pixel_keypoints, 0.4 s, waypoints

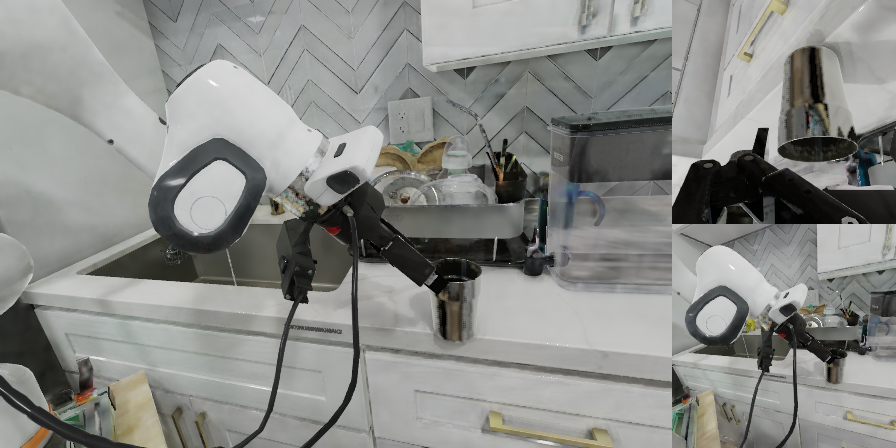R 118 62 445, 74 57 35, -21 -30 93, 88. Camera 323, -12 -94 -33

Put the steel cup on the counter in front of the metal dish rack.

R558529543641634544598575535
